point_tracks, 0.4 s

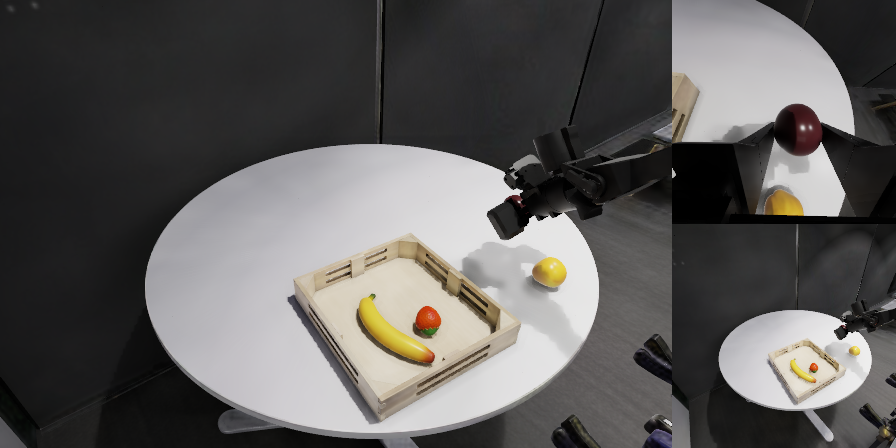R 365 -31 856, -10 12 99, 86 -48 15, 46. Camera 600, -4 -82 -57
0: (553.1, 198.4, 0.737)
1: (503.7, 216.6, 0.851)
2: (529.9, 201.0, 0.860)

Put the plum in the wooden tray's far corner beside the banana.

0: (544.2, 185.0, 0.698)
1: (495.0, 204.9, 0.812)
2: (516.9, 191.2, 0.821)
